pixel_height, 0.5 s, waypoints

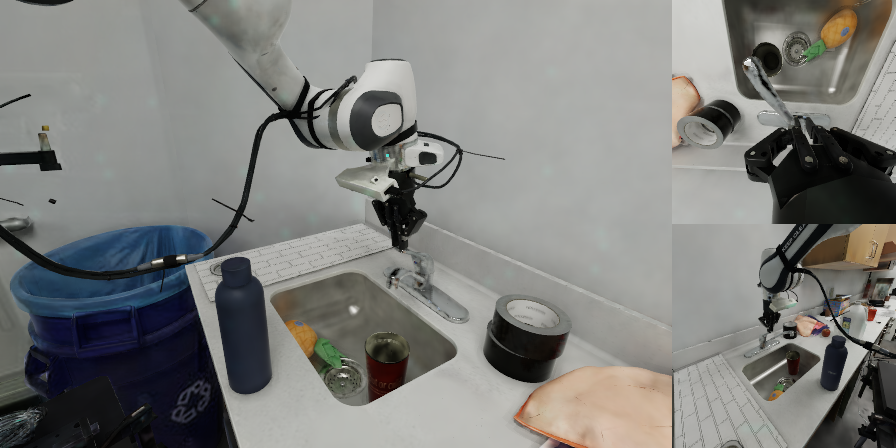R 131 289 632, 13 99 9, -56 0 83, 17. Camera 447, 0 36 93, 100 1 0

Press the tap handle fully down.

R405233184499500500501
